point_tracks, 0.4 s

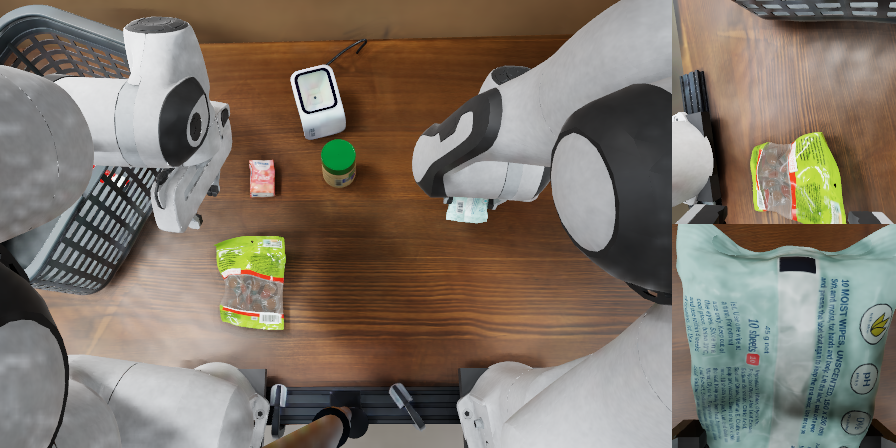R 244 -43 882, 1 54 84, 99 13 -9, 64. L -205 -31 754, -1 69 72, 20 -71 68, 58. Camera 902, -2 -32 -95
0: (486.9, 157.3, 0.781)
1: (447.0, 197.5, 0.886)
2: (493.6, 203.2, 0.879)
10: (187.7, 141.2, 0.667)
11: (213.3, 187.4, 0.781)
12: (194.2, 221.7, 0.728)

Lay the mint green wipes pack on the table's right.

0: (520.5, 144.5, 0.781)
1: (477.7, 187.7, 0.884)
2: (521.8, 190.5, 0.880)
10: (222.6, 162.4, 0.718)
11: (239.3, 204.8, 0.830)
12: (226.1, 237.8, 0.774)
